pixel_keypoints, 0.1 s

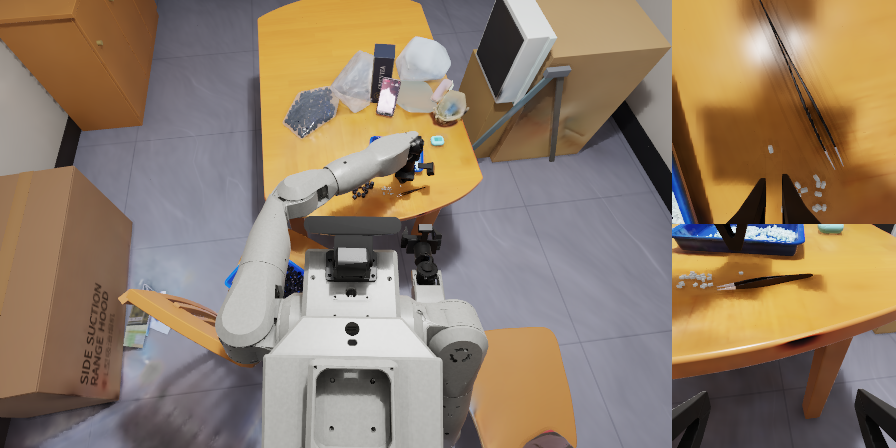R 301 20 1378, 5 -69 73, 100 1 -5, 89. L 249 -165 1439, 0 46 89, -12 88 -46, 10. Camera 1249, -1 -46 -89

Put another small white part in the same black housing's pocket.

R586545500568508500596508500 L571408507566444505567430508
